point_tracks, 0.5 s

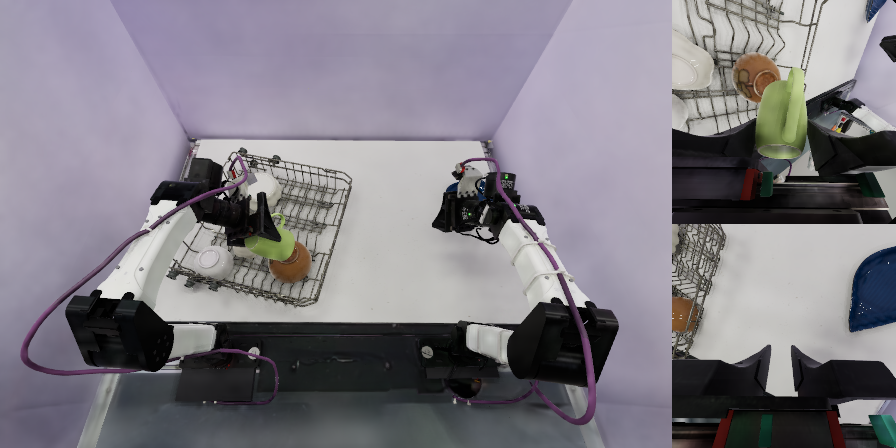R 286 -6 816, -36 -13 93, 93 -11 34, 34. L -175 36 747, 58 21 79, 81 -24 -53, 79. Camera 857, 0 -51 -86
0: (476.6, 228.0, 0.705)
1: (433.5, 222.9, 0.807)
2: (449.6, 220.6, 0.825)
10: (222.9, 228.8, 0.653)
11: (279.5, 234.1, 0.721)
12: (251.8, 242.8, 0.773)

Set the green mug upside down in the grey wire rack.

0: (468.3, 221.2, 0.752)
1: (443.1, 221.2, 0.874)
2: (461.0, 215.3, 0.870)
10: (210.5, 235.1, 0.664)
11: (254.6, 253.7, 0.756)
12: (226.0, 252.9, 0.781)
